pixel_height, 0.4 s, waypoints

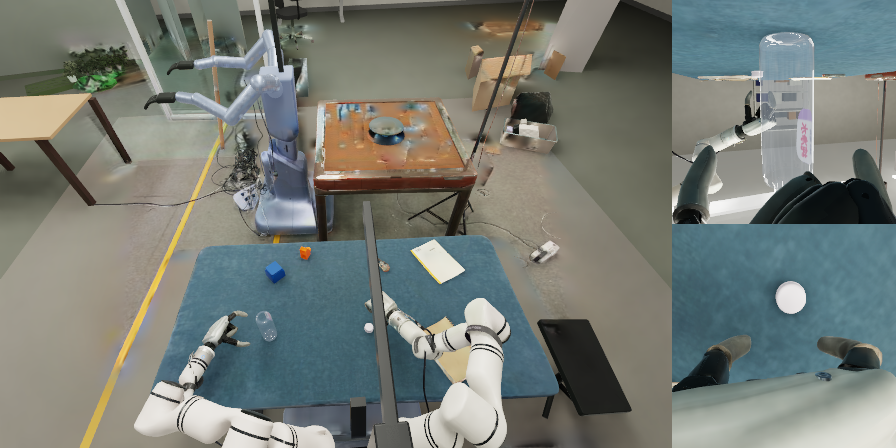R 130 1166 569, -2 100 1, -59 -2 80, 59, tips 4 89 133, -4 141 140, -16 84 83, -30 82 72, -46 85 63. L -359 1136 511, 93 25 26, -27 -1 96, 98, tips 26 66 143, 31 153 143, 36 81 84, 45 81 68, 59 83 57. Camera 1236, -2 74 67, 100 3 0

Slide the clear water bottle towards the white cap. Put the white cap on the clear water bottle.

R375318064498498498497 L248330096499500499500
